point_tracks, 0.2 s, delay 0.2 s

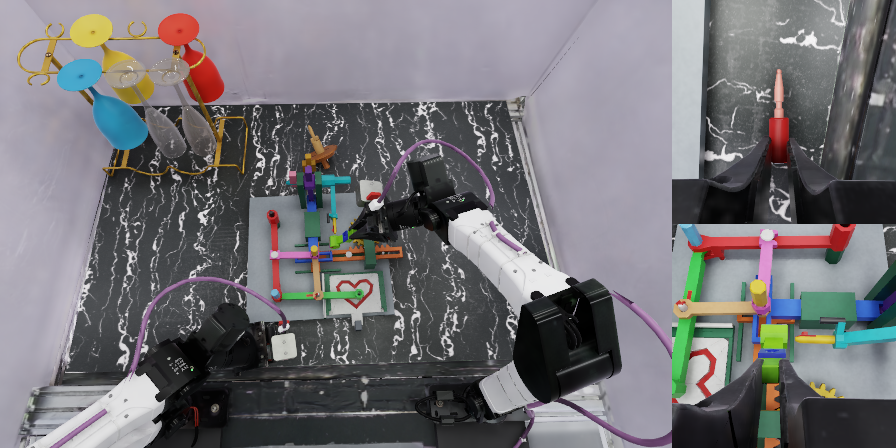R 36 17 745, -92 20 33, -7 -93 37, 12. L -144 263 761, 61 19 77, 17 92 -36, 12. Camera 839, 1 -37 -93
0: (411.0, 220.0, 0.705)
1: (354.1, 239.3, 0.739)
2: (352.7, 224.8, 0.751)
10: (218.9, 354.0, 0.669)
11: (268.6, 356.7, 0.756)
12: (266.9, 340.8, 0.767)

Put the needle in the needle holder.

0: (411.0, 219.9, 0.705)
1: (353.8, 236.5, 0.741)
2: (353.0, 227.5, 0.749)
10: (222.2, 334.0, 0.609)
11: (273.0, 324.2, 0.707)
12: (272.5, 313.9, 0.708)
